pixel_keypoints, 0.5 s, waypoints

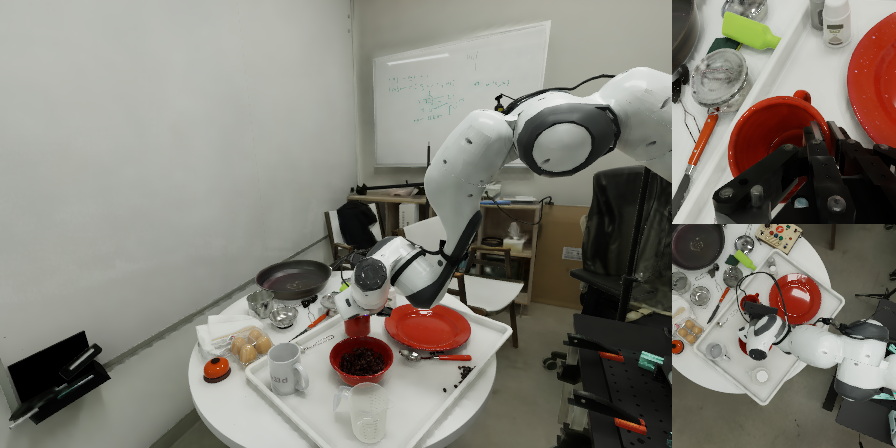R 99 261 986, 8 46 88, 93 29 -24, 10. Camera 617, -5 -96 -27

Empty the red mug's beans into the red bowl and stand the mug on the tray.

R535622511524630515545641506
